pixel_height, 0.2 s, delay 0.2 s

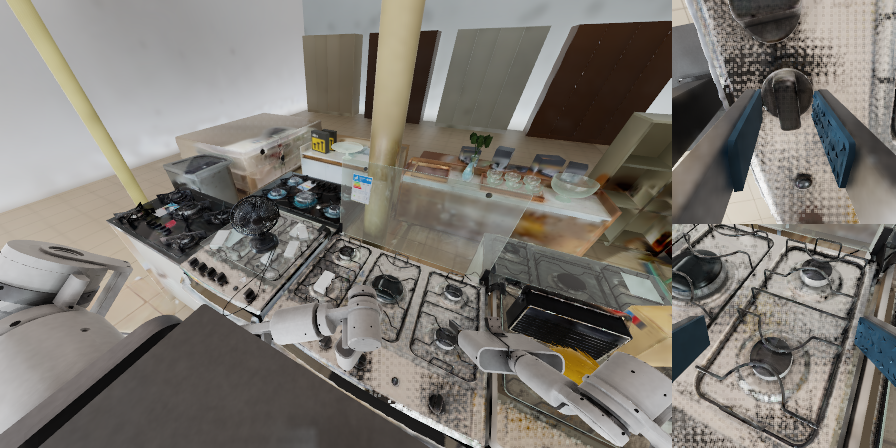R 372 603 328, 6 64 76, 100 0 -8, 94. L 64 713 303, 4 100 7, 63 -8 77, 30. Base. Head 28 38. Camera 770, 0 60 80, 100 0 0

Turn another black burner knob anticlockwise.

L353351057501521502499 B500500500 E499500
